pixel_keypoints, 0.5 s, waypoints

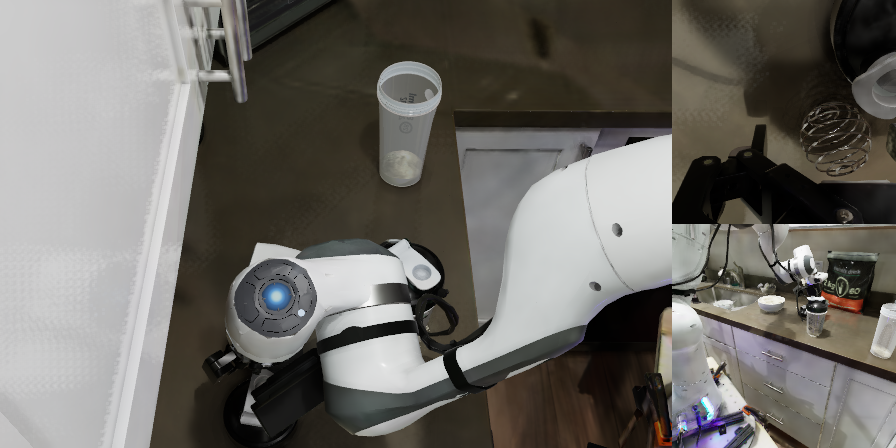R -101 160 973, -14 28 95, -81 52 -27, 87. Camera 906, 0 -60 -80

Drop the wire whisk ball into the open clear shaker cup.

R419664507450648507378719505
